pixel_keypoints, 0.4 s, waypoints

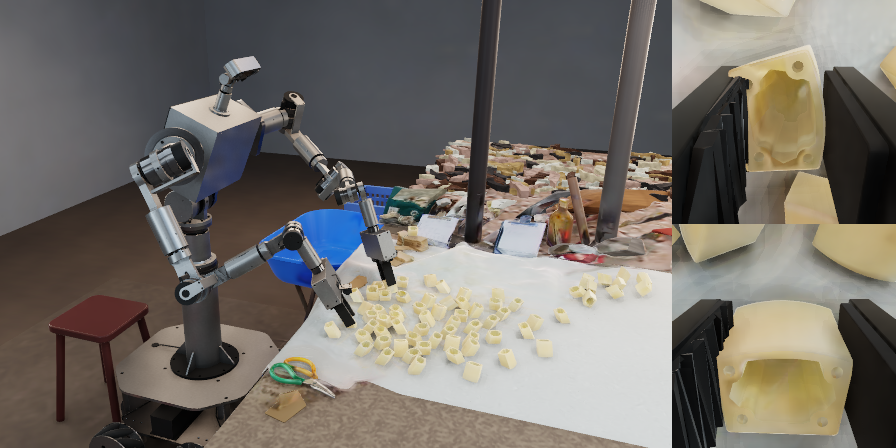R 35 259 1709, 50 82 29, 0 33 -94, 35. L 164 176 1916, 29 94 15, 33 5 -94, 23. Camera 858, 0 -94 -34

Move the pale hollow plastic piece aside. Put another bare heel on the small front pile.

R491584498512633489513638508 L540526500553580505550580494
